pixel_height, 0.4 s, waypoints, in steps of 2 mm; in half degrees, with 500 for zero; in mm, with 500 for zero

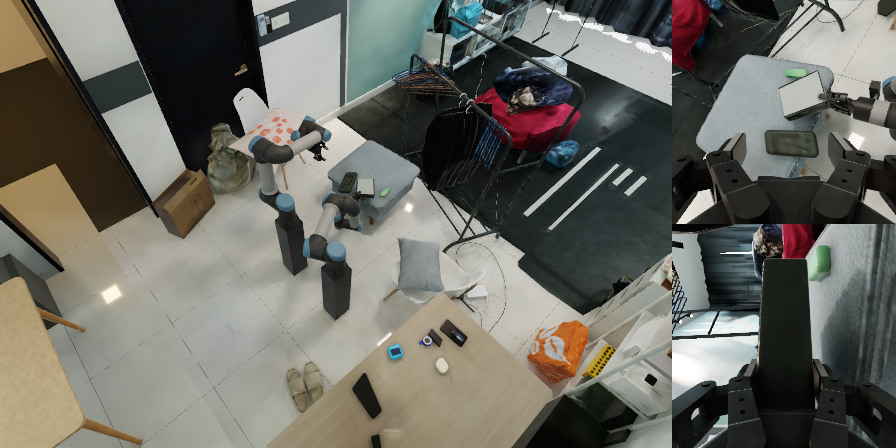R 181 2276 1979, 64 0 77, 0 100 0, 42. L -71 1858 1989, 67 72 20, -21 43 -88, 70. Camera 2728, 0 80 60, 100 0 0

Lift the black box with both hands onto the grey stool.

R360196217500500500460 L326154435500500500501
